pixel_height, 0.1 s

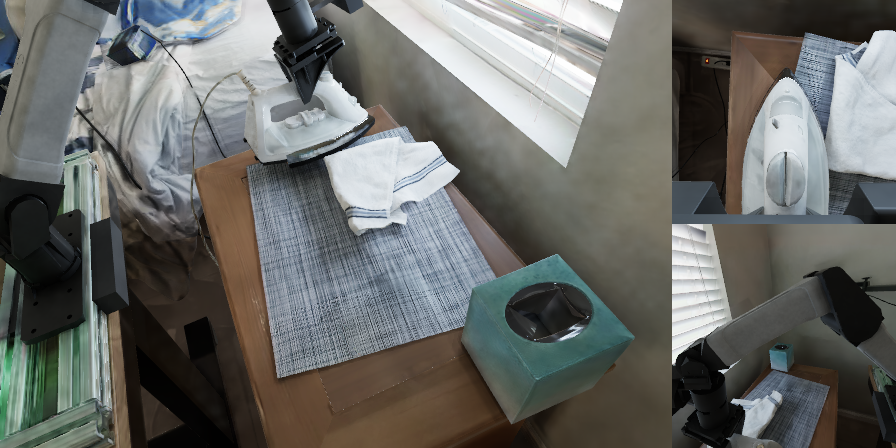R -117 417 688, 21 98 4, 44 -6 -90, 31. Camera 551, -10 74 66, 99 13 0

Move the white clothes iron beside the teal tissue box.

R300072170506500495469
